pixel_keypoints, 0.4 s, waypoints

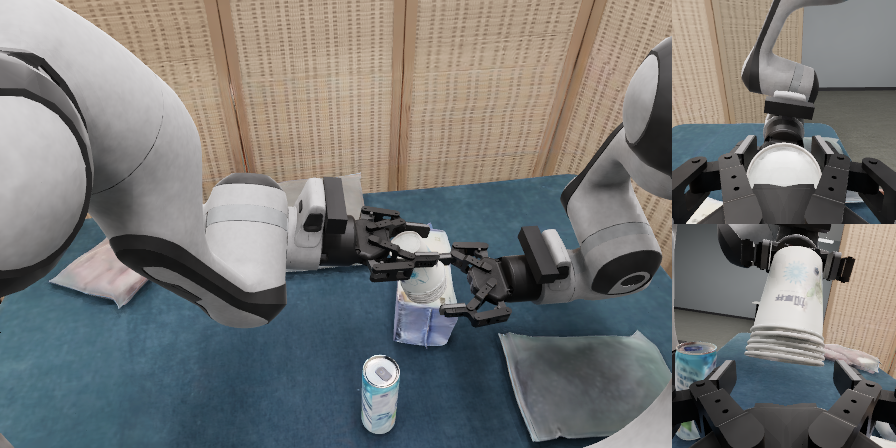R 163 97 782, -100 7 -5, -8 -76 64, 85. L 129 30 717, 99 5 15, 8 66 -75, 50. Camera 771, -3 -75 -66

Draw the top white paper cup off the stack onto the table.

R674580495608632495593550495 L507523500592557498582505503
